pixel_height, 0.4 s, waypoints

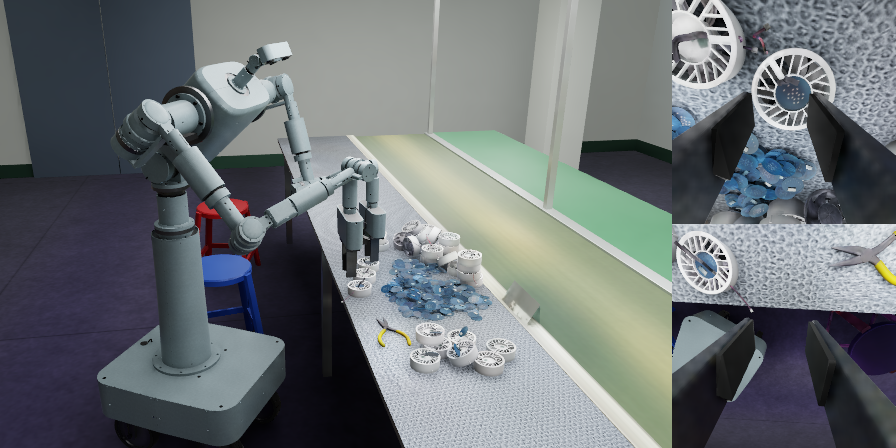R 38 731 1621, 0 100 0, 20 0 -98, 43. L 120 811 1915, 1 100 0, -29 0 96, 43. Camera 866, 0 34 94, 100 0 0

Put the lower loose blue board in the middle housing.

R349269135500500500499 L393260050500510500500
